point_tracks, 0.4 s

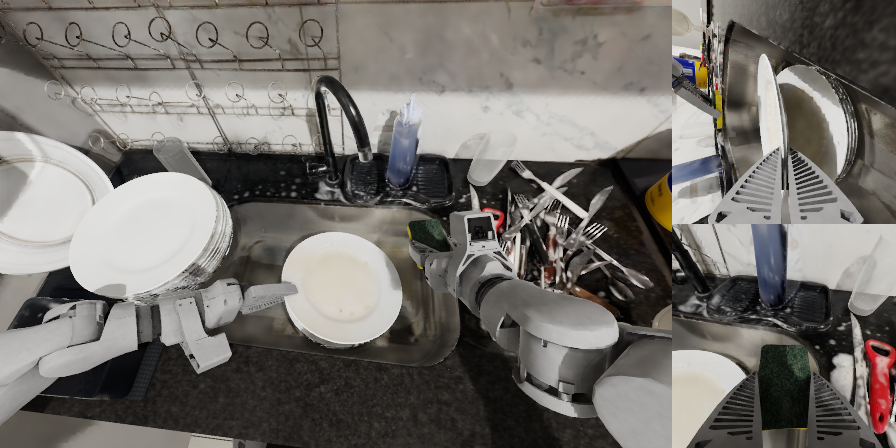R 196 40 571, -1 -20 98, 99 -11 -1, 65. L -98 145 587, 79 -5 62, -46 63 63, 5. Camera 717, -6 -50 -87
0: (455.0, 262.7, 0.453)
1: (409.7, 245.2, 0.571)
2: (450.4, 240.9, 0.570)
10: (233.4, 304.2, 0.513)
11: (288.3, 294.1, 0.595)
12: (292.3, 288.7, 0.580)

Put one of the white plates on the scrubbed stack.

0: (455.2, 262.2, 0.453)
1: (410.9, 244.6, 0.570)
2: (449.0, 240.6, 0.570)
10: (226.2, 307.3, 0.498)
11: (284.1, 293.2, 0.577)
12: (287.0, 288.6, 0.564)
